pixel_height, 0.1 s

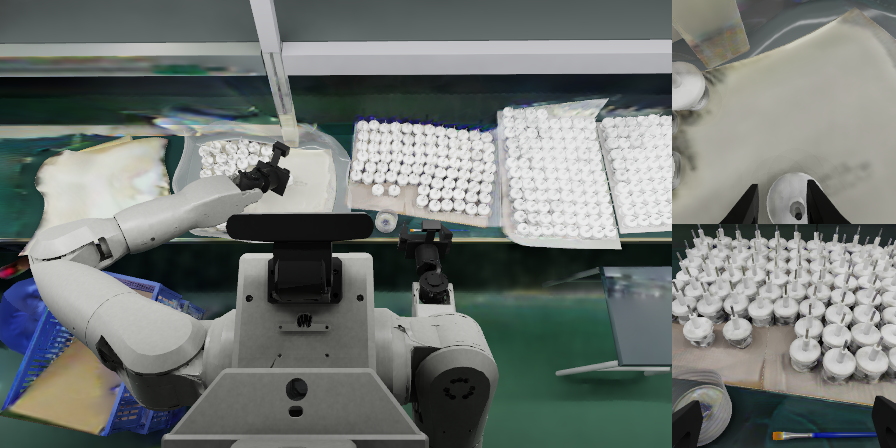R 220 1132 397, 1 42 91, 100 0 -1, 89. L -169 1191 587, 31 76 57, 87 1 -49, 25. Camera 1257, -1 94 34, 100 1 0

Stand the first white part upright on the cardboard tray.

R422226125 L285174063500500500475
